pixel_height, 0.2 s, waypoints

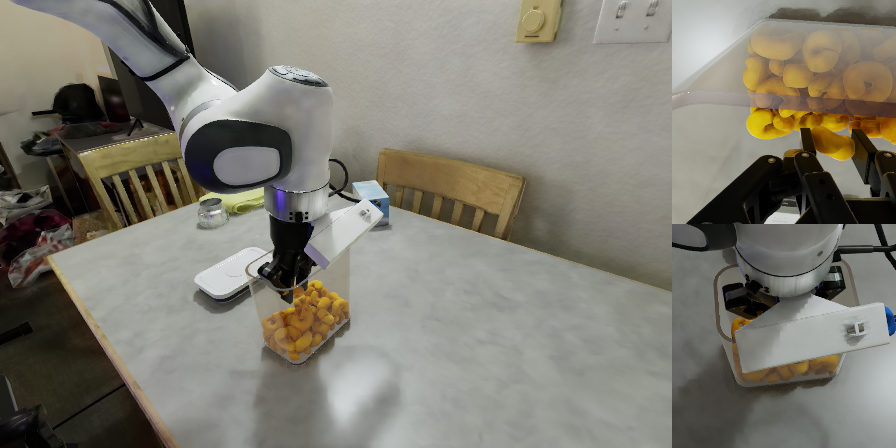R -91 375 485, -14 98 15, -58 4 -81, 33. Camera 451, -3 46 89, 100 6 0

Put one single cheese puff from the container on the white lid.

R295290077499501500501
